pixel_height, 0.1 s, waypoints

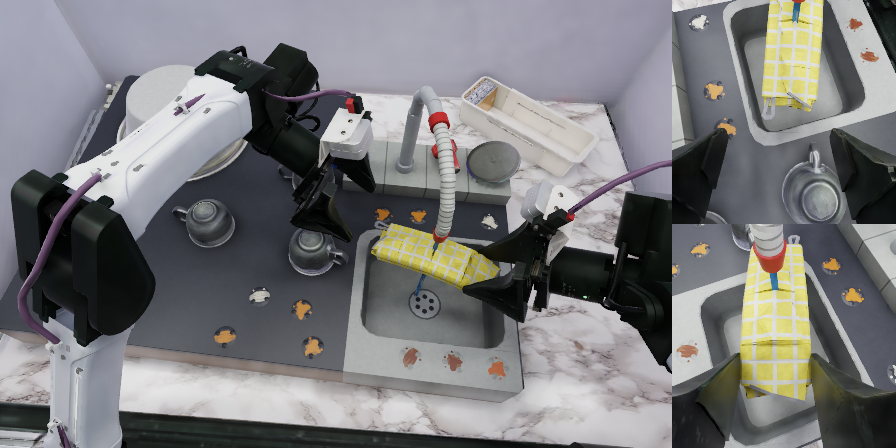R 191 520 248, -83 37 42, 45 2 89, 57. L 28 504 340, 82 45 -36, -38 -5 -93, 86. Camera 695, 0 85 52, 100 0 0

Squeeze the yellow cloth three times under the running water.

R481269175500500500459 L362211195500509491501
